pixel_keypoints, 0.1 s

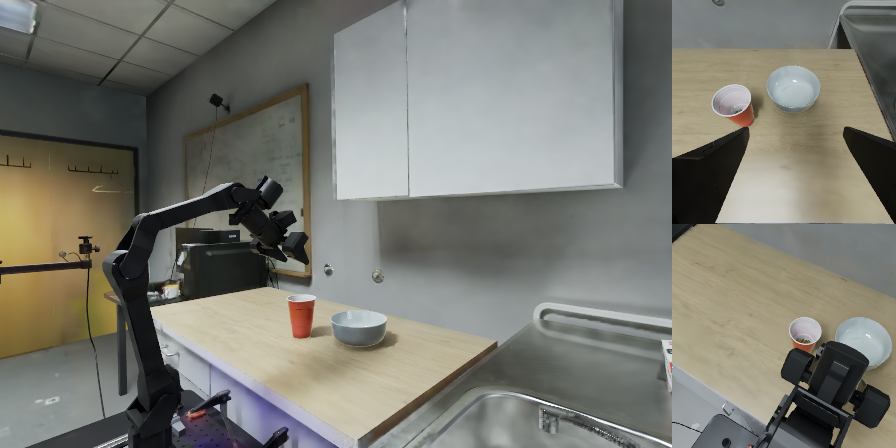R -111 95 889, 53 65 54, 71 -1 -70, 86. Camera 378, -1 -100 -2

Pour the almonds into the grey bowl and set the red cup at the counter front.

R430513506447554506472559508
